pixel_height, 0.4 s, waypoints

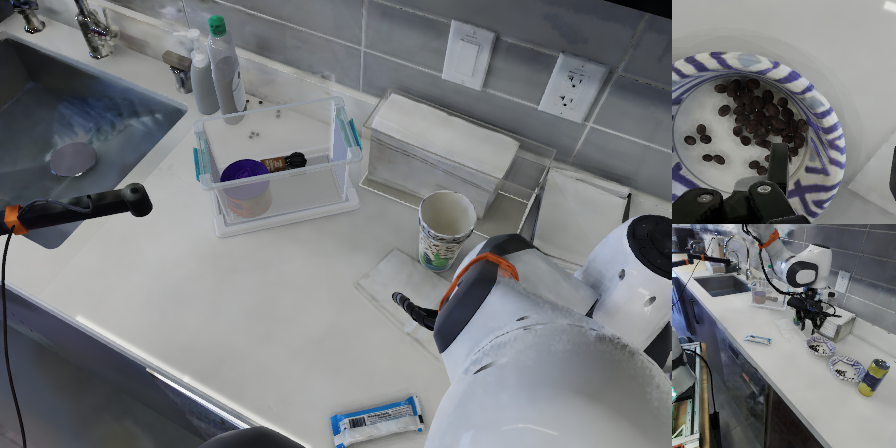R 287 739 276, 3 100 8, -97 1 23, 50. Camera 851, 0 83 56, 100 0 0

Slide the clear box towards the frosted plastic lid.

R442317074481526511499
